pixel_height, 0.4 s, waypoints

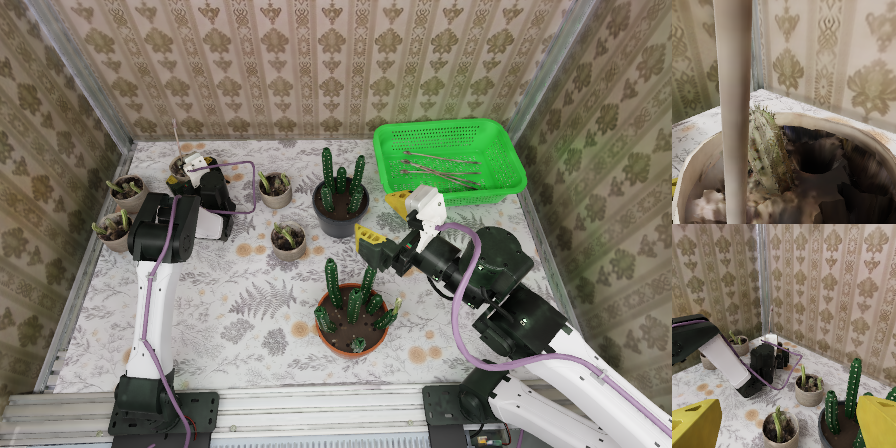R 71 479 321, -73 4 68, 68 0 73, 69. L -393 799 677, -68 5 74, 74 0 68, 83. Camera 840, 1 84 54, 100 -2 0

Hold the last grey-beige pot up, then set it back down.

R377223356499486499501 L187160098498511500489
